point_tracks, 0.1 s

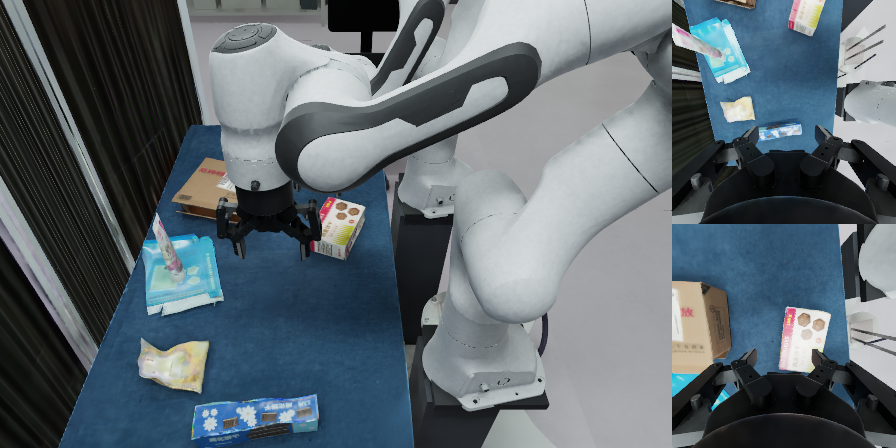R -41 -77 1124, 1 72 69, 97 16 -18, 85. L -94 43 733, 0 72 69, 100 2 -3, 85. Camera 847, 0 -72 -69
0: (316.1, 147.3, 1.041)
1: (296.2, 187.3, 1.133)
2: (340.3, 194.0, 1.115)
10: (264.9, 191.4, 0.650)
11: (308.1, 253.7, 0.732)
12: (238.4, 252.1, 0.735)

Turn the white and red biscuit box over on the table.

0: (316.2, 150.4, 1.046)
1: (295.1, 192.7, 1.131)
2: (340.4, 194.4, 1.127)
